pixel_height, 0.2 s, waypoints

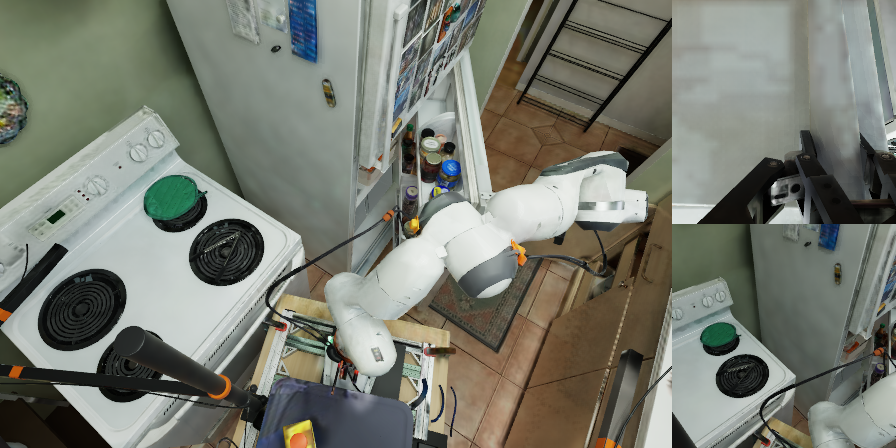R 494 916 610, -66 62 42, -53 1 -85, 32. Camera 1138, 0 86 51, 100 0 0

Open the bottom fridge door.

R515206223499500500468
